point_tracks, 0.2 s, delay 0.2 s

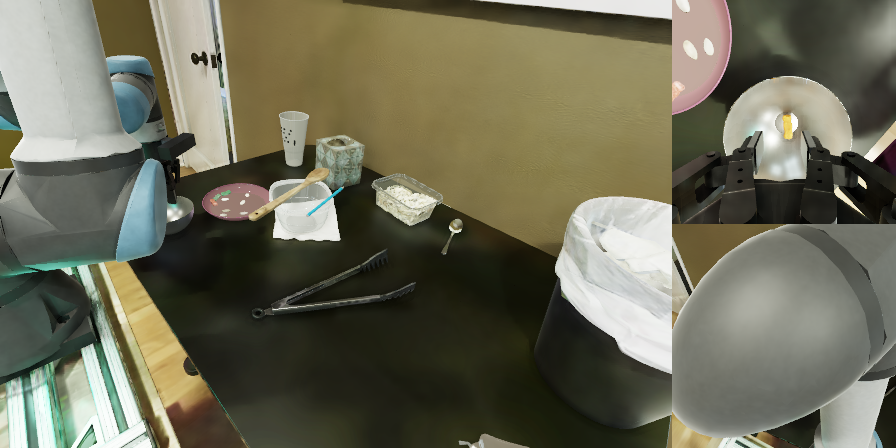R -400 -54 765, -5 82 56, -18 55 -82, 34. Camera 501, 7 -82 -57
0: (152.4, 152.6, 0.698)
1: (172.7, 195.6, 0.788)
2: (158.6, 206.8, 0.743)

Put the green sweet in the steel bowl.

0: (176.7, 130.4, 0.788)
1: (202.8, 173.8, 0.860)
2: (184.9, 181.2, 0.820)
